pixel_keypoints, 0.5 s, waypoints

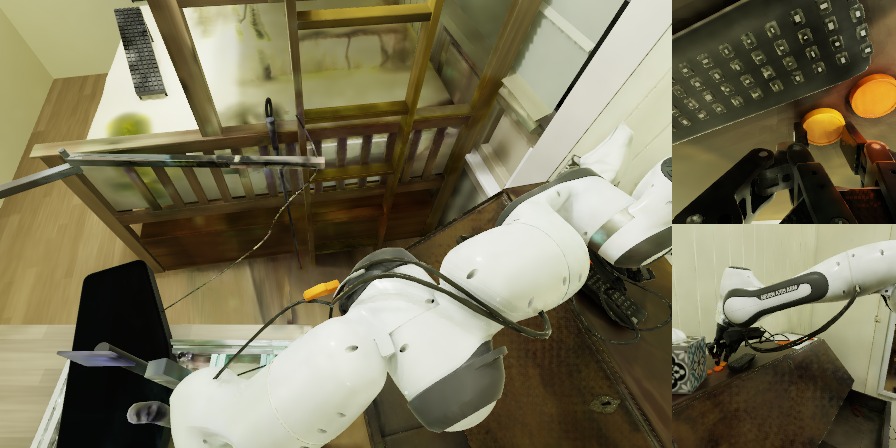R 615 93 754, 34 49 81, -14 -82 55, 30. Camera 950, 0 -56 -83

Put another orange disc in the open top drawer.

R775525389759573414754559393
